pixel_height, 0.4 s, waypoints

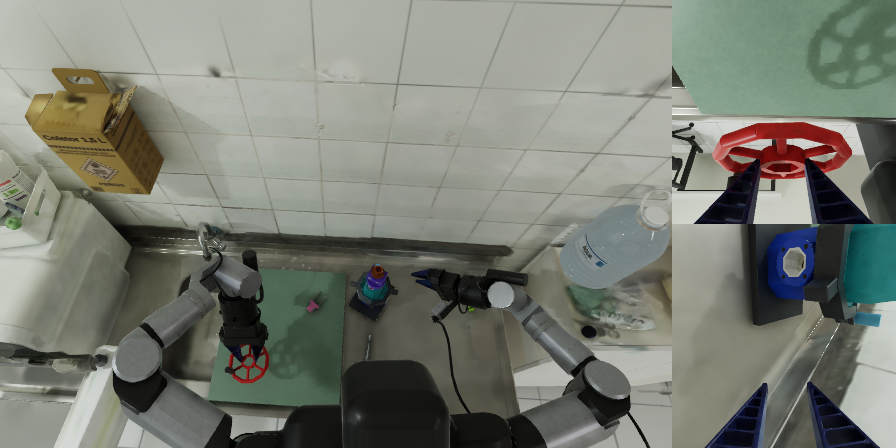R 235 1084 401, -73 59 34, -52 -81 29, 35. L -252 1037 157, 0 87 -50, 100 1 2, 38. Camera 1170, -1 88 48, 100 1 0

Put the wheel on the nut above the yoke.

R416278086500500500499 L289324219500456500462
